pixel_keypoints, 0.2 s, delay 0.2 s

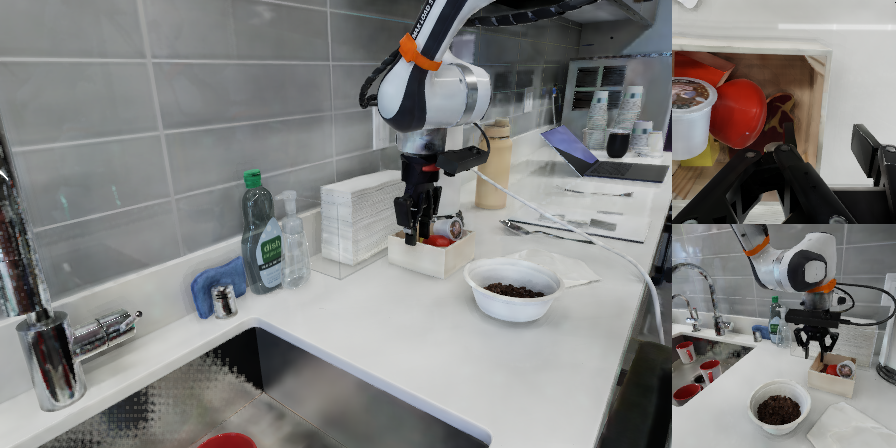R 162 25 827, 3 95 32, -65 26 -71, 44. Camera 370, -4 -95 -32

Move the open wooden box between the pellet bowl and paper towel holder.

R590374458601460479574479438
